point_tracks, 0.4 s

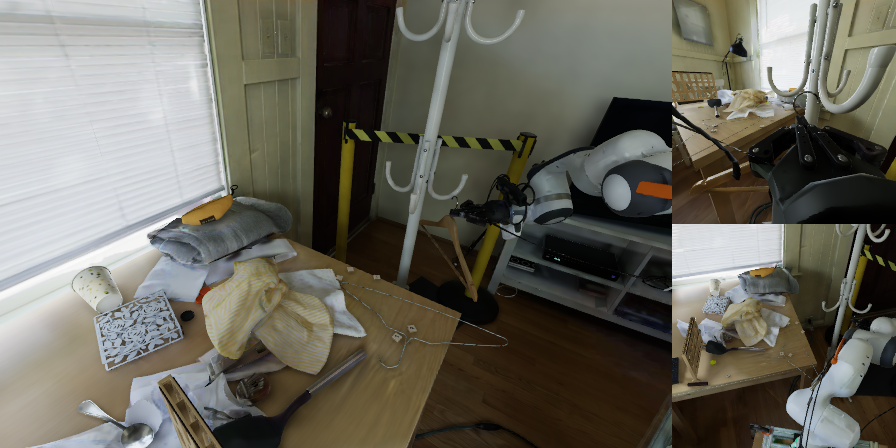R 376 -35 1036, -99 2 -12, -11 -55 83, 4. Camera 642, 5 -85 -52
0: (489.6, 212.2, 1.050)
1: (455.8, 214.9, 1.026)
2: (452.7, 211.0, 1.046)

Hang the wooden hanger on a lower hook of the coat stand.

0: (489.1, 212.2, 1.046)
1: (454.5, 213.8, 1.026)
2: (452.1, 210.3, 1.042)
